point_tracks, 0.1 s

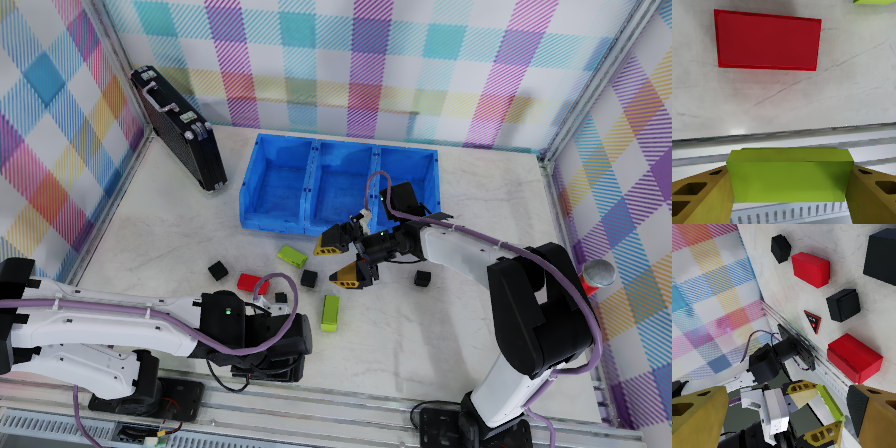R -18 79 783, -92 32 24, 40 73 55, 71. L -110 259 731, 15 49 86, 98 0 -18, 63. Camera 833, 2 -57 -82
0: (385.4, 245.7, 0.754)
1: (316.8, 248.2, 0.758)
2: (336.3, 280.1, 0.808)
10: (253.4, 352.5, 0.628)
11: (297.3, 368.4, 0.724)
12: (253.5, 365.5, 0.739)

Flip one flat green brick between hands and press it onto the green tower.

0: (383.8, 239.1, 0.748)
1: (316.4, 231.7, 0.715)
2: (323.2, 267.2, 0.775)
10: (241.0, 346.3, 0.621)
11: (294.2, 355.1, 0.715)
12: (257.2, 347.6, 0.741)
